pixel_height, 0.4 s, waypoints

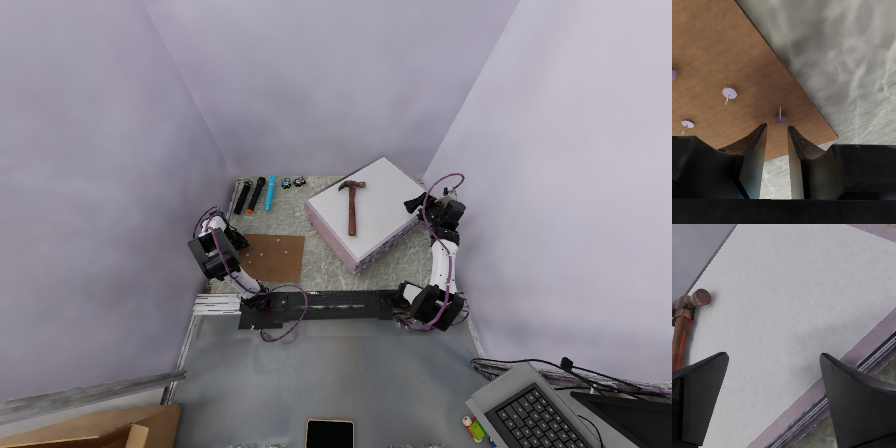R 357 725 520, -18 33 93, 85 52 -2, 87. L -426 945 432, -1 100 -4, -79 2 61, 20. Camera 977, 2 86 51, 100 -3 0

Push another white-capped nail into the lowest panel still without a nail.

R415206252500500500500 L245245019501501501499
